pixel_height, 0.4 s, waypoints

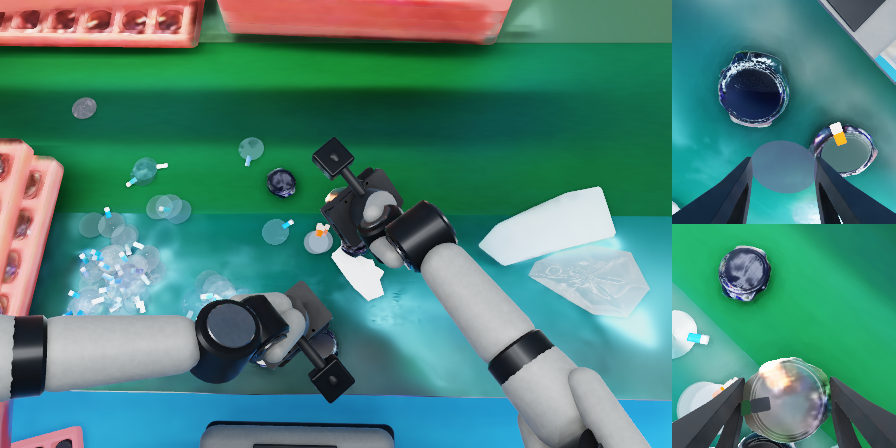R -7 742 293, -42 79 44, 73 0 68, 52. L -76 743 91, 0 100 0, -76 0 -65, 39. Camera 794, -2 95 32, 100 2 0

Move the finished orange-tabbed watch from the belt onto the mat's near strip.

R345216053501496500489 L276326049501506500495
